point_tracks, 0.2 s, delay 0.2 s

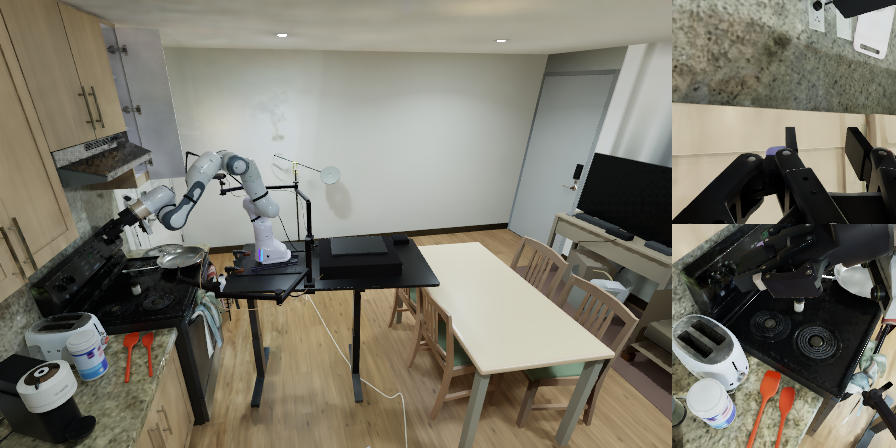R -1002 59 1343, -66 64 -40, 68 28 -68, 42. Camera 1212, 0 -92 -40
0: (124.9, 219.8, 1.391)
1: (97.6, 235.7, 1.364)
2: (100.1, 240.2, 1.322)

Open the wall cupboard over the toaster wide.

0: (116.4, 224.2, 1.335)
1: (86.2, 240.5, 1.297)
2: (89.6, 244.8, 1.261)
